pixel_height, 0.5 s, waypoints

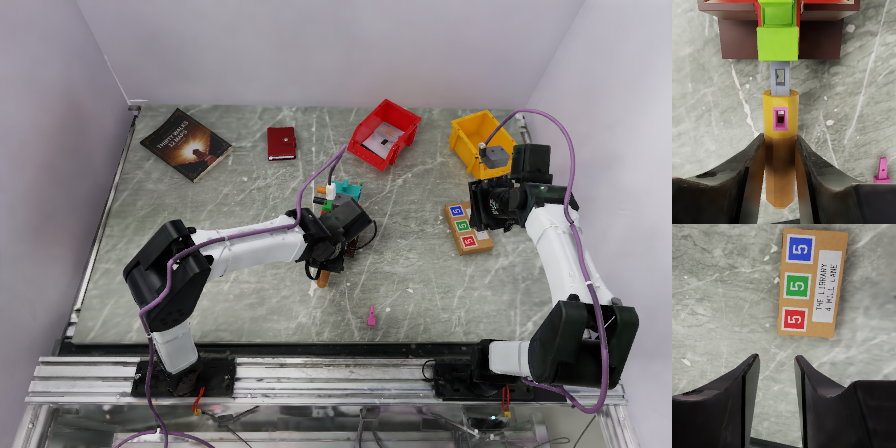R 335 802 504, -16 82 54, 96 1 27, 31. L 11 884 440, 12 87 47, 97 0 -24, 24. Camera 953, 3 85 52, 100 -3 0

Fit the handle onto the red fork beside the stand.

R480219151500500500499 L328260068501499500476
